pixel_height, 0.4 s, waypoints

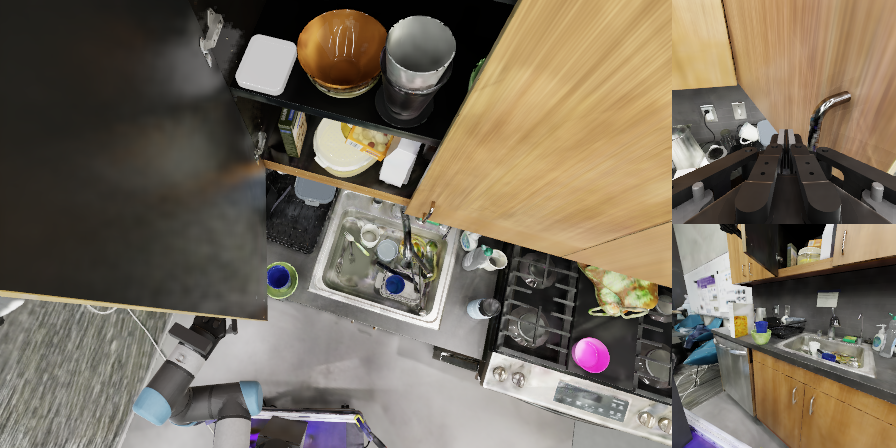R -270 943 77, 41 37 83, 90 0 -44, 1. Camera 1686, -1 96 27, 100 1 0

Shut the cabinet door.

R242298740500499500499
